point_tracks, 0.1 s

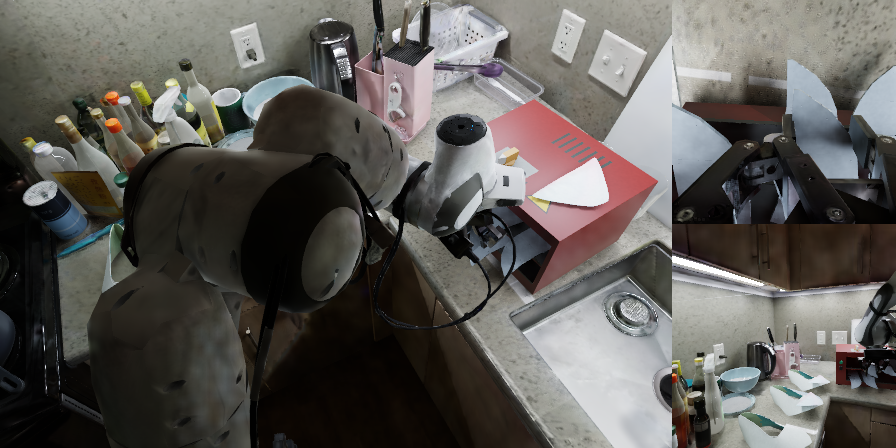R 292 23 915, 32 47 82, -53 -62 57, 44. Camera 862, -10 -61 -79
0: (473.3, 205.6, 0.817)
1: (488.8, 245.2, 0.896)
2: (466.5, 225.3, 0.933)

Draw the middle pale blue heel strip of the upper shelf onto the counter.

0: (472.2, 206.0, 0.813)
1: (480.5, 239.5, 0.905)
2: (471.8, 231.7, 0.919)
